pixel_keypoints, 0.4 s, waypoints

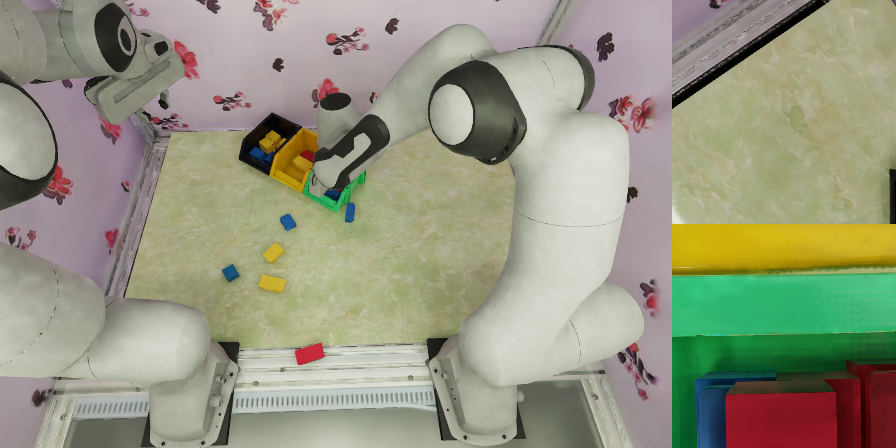R -3 -128 1001, 0 50 87, 55 -72 42, 39. L -401 -253 769, -1 51 86, 54 -72 43, 37. Camera 851, 0 -51 -86

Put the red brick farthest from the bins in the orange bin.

R500370443493429446506404452 L293257500331318502310343498
